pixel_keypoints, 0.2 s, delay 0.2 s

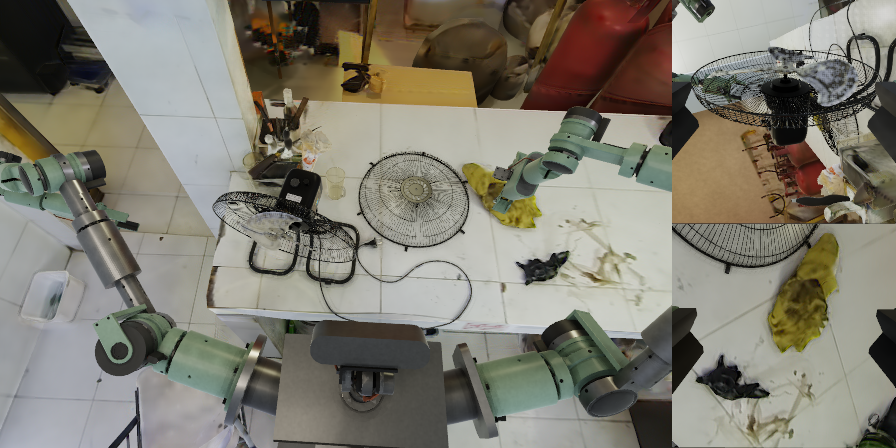R 437 -99 1005, 14 2 99, 40 -91 -4, 75. L -521 -2 997, 96 25 13, -20 26 95, 75. Camera 1235, 0 -48 -88

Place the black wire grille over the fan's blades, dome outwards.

R660403553645445542653395551 L251481500
